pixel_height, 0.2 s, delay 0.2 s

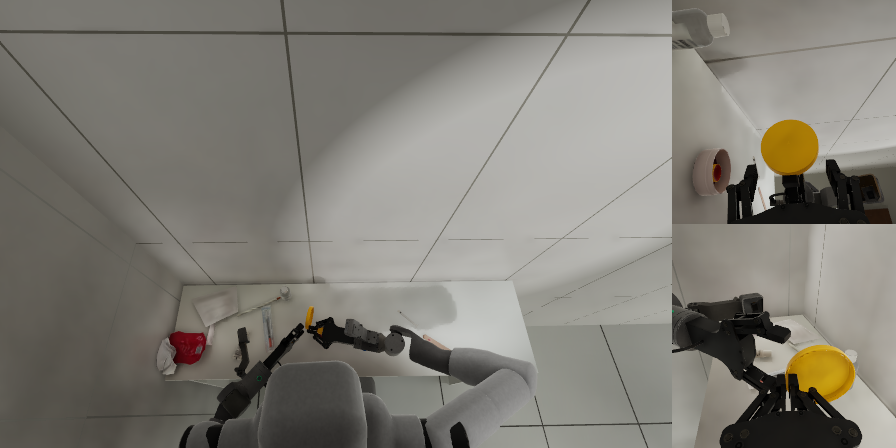R -59 1063 217, -98 5 19, 19 -4 98, 4. L -88 1060 215, 66 3 75, 6 -100 -1, 72. Camera 1192, 2 88 48, 100 -2 0

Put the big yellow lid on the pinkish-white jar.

R310330130498503504496 L304331132499502495501
